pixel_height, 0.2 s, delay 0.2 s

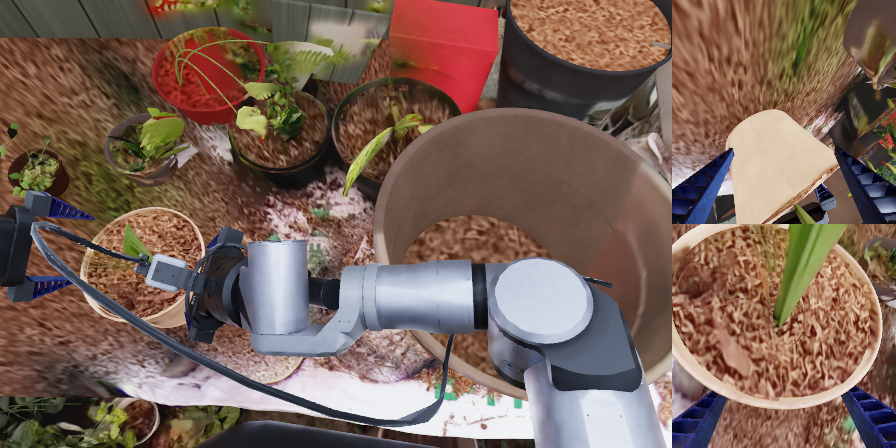R -221 705 250, -62 72 33, 24 -22 95, 103. L -418 697 302, 59 75 30, 26 -53 80, 103. Camera 812, 0 90 45, 100 0 0

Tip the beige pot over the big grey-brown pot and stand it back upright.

R181278107496496506500 L078259097482486491500
